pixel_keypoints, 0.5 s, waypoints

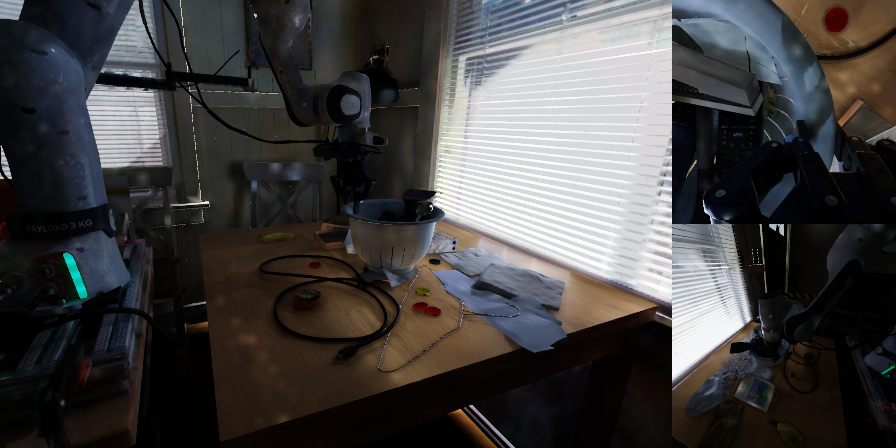R 44 -44 975, -1 96 28, -83 -16 53, 25. Camera 373, 1 -96 -28

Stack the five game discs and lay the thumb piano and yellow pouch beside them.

R498406530500469536494468522
